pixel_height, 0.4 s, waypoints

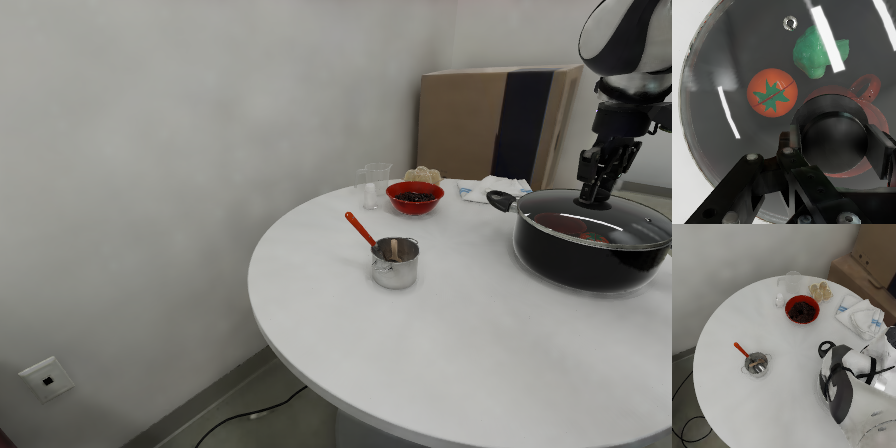R 474 261 567, 0 100 1, -91 0 -42, 46. Camera 412, -3 46 89, 100 6 0

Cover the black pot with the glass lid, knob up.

R596195152499500500524
